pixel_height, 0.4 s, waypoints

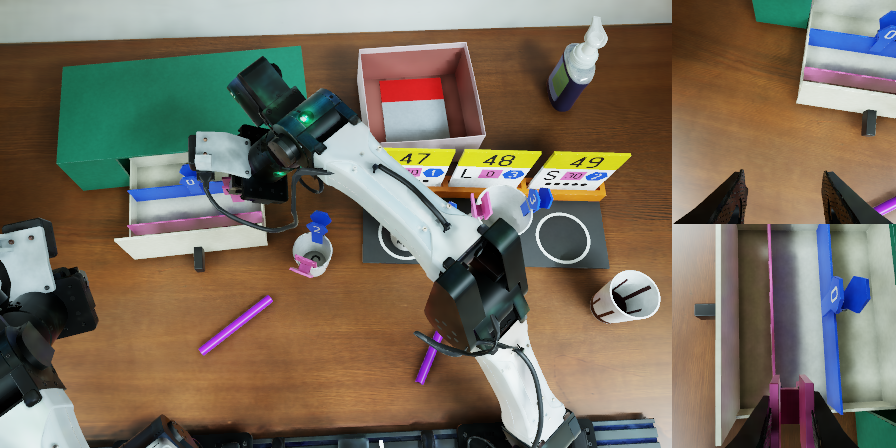R -136 740 343, -55 83 3, -8 -10 99, 17. L -322 666 175, -14 80 58, 96 -3 27, 36. Camera 897, 1 93 36, 100 -1 0

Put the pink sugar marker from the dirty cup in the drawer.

R235194121496498498493 L056283241503495503501
